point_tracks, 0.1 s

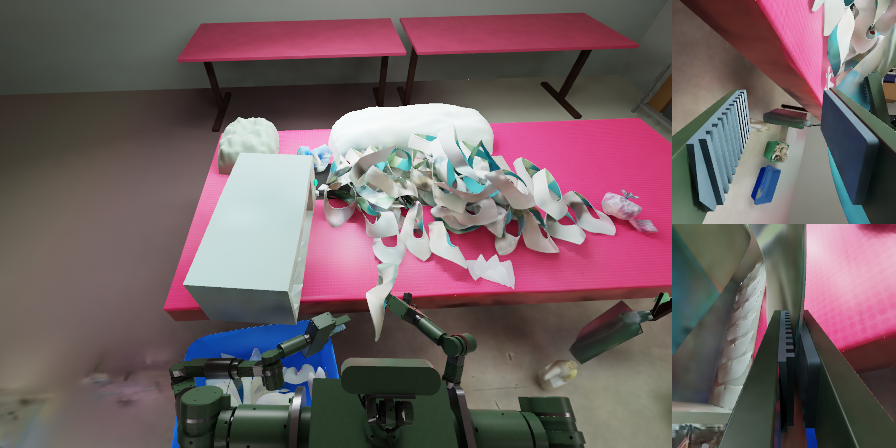R 173 247 1104, -53 -35 77, 63 44 64, 4. L 25 340 1083, 75 -13 65, 31 -79 -52, 40. Camera 1132, -1 -65 -76
0: (410.1, 314.2, 1.012)
1: (383.7, 293.7, 1.097)
2: (387.3, 295.7, 1.112)
10: (315.6, 335.8, 1.006)
11: (346.2, 317.7, 1.068)
12: (340.5, 328.6, 1.099)

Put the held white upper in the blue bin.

0: (410.1, 314.2, 1.012)
1: (384.0, 293.9, 1.098)
2: (387.1, 295.6, 1.111)
10: (320.6, 325.3, 0.957)
11: (354.9, 305.2, 0.995)
12: (352.5, 317.5, 1.029)
